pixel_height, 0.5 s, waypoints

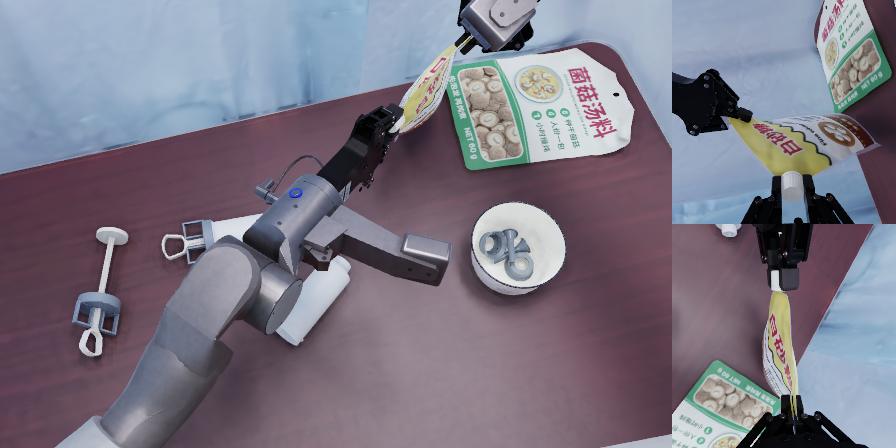R 146 619 521, -42 91 5, -68 -35 64, 1. L 62 651 436, 55 24 80, -10 97 -22, 19. Camera 846, 0 90 43, 100 0 0

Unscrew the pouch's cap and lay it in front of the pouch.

R466044226500500500499 L390124196431470399481
